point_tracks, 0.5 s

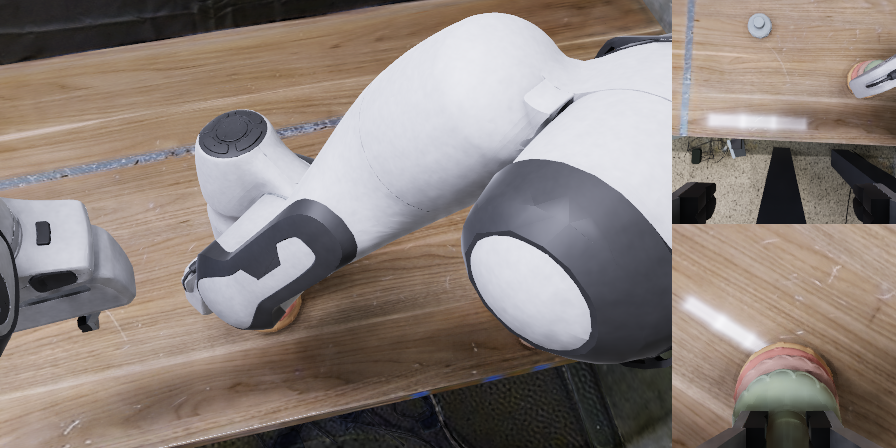R -100 65 921, 1 55 84, 70 -60 39, 20. L -268 96 624, 2 54 84, 96 -23 13, 78. Camera 888, 0 -54 -84
0: (250.4, 223.6, 0.820)
1: (248.7, 283.4, 0.913)
2: (271.5, 264.0, 0.929)
10: (-25.9, 266.2, 0.523)
11: (90.7, 318.3, 0.631)
12: (-21.5, 346.1, 0.618)

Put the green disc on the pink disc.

0: (250.6, 224.5, 0.822)
1: (242.7, 289.3, 0.910)
2: (277.6, 259.7, 0.934)
10: (-24.4, 251.9, 0.546)
11: (64.6, 310.1, 0.651)
12: (3.6, 325.6, 0.643)
